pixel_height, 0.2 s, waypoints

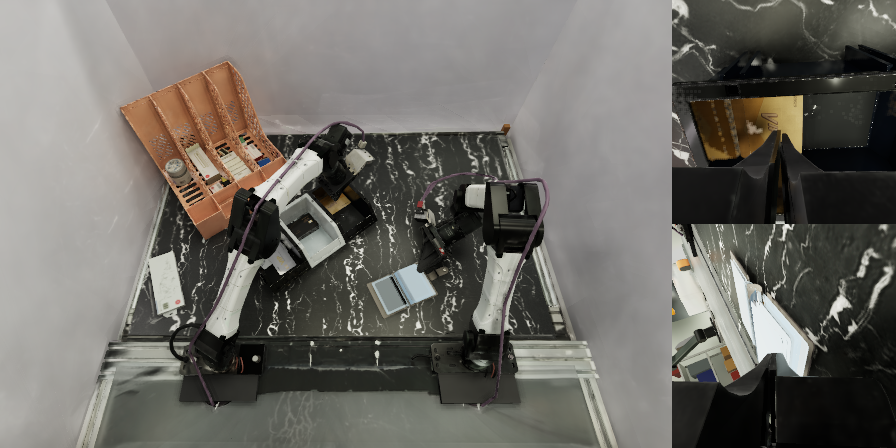R 212 935 422, -80 52 -31, 47 85 23, 0. L -13 896 633, 31 92 23, 59 0 -81, 0. Camera 962, -2 86 51, 100 2 0

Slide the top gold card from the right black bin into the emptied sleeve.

R420267025501500499500 L335196050499500501500
